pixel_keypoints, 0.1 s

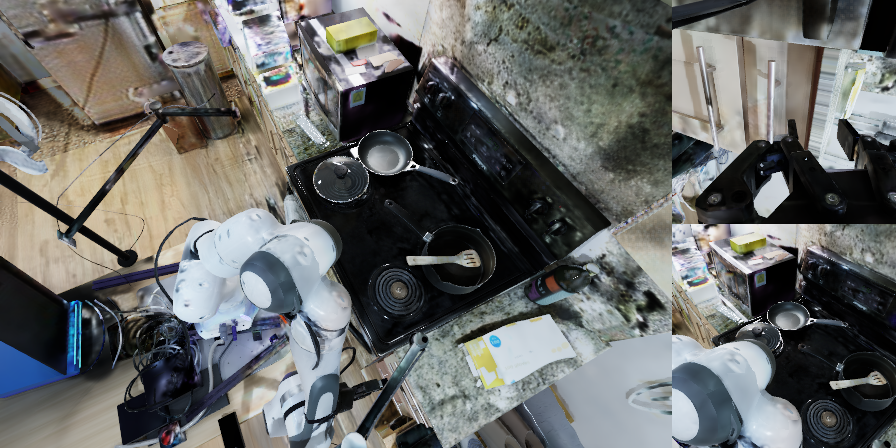R 134 476 930, 90 -4 44, 33 -61 -72, 43. Camera 1045, 0 -46 -89

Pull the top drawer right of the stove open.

R510763521540750524551744517
